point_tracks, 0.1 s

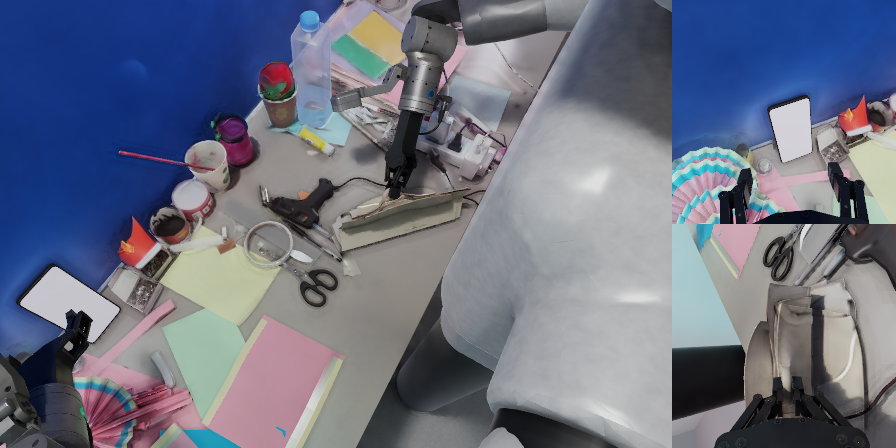R 97 -54 789, -22 96 19, -25 -24 94, 9. L -347 139 541, -54 -26 80, 73 -62 29, 72. Camera 763, 0 -45 -90
0: (409.3, 123.2, 0.767)
1: (395.2, 194.1, 0.776)
2: (389.1, 191.1, 0.803)
10: (46.2, 397.9, 0.445)
11: (78.2, 314.6, 0.555)
12: (6.8, 368.8, 0.528)

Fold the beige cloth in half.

0: (401.2, 120.4, 0.782)
1: (387.4, 189.7, 0.788)
2: (383.4, 188.4, 0.807)
